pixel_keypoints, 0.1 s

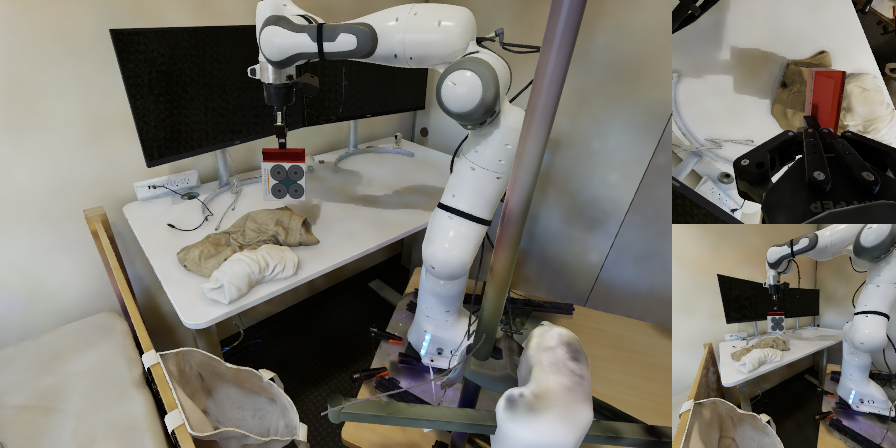R -146 -216 1023, -1 85 53, 5 53 -85, 2. Camera 609, 0 -86 -51

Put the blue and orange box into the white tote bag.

R422327434427396434426399440
